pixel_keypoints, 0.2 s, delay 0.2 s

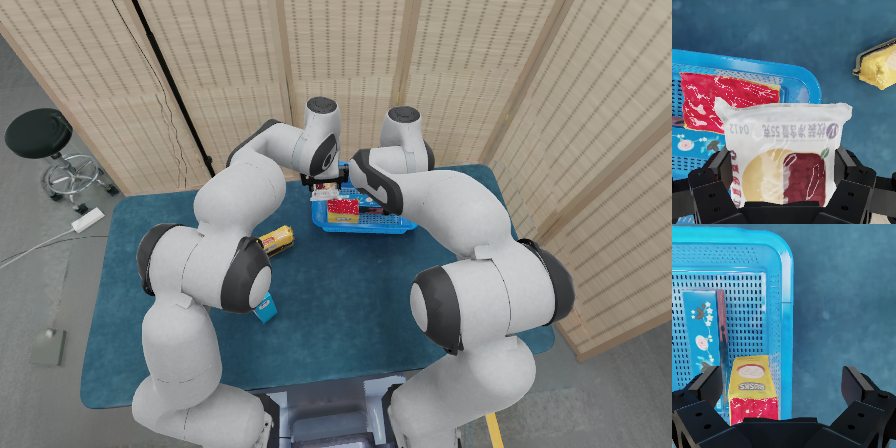R 142 -70 1127, -2 51 86, -4 86 -51, 85. L -33 -109 1172, 0 49 87, -100 8 -5, 66. Camera 1181, 0 -51 -86

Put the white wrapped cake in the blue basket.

R555431494550446497550495493 L503382533488421532518422527
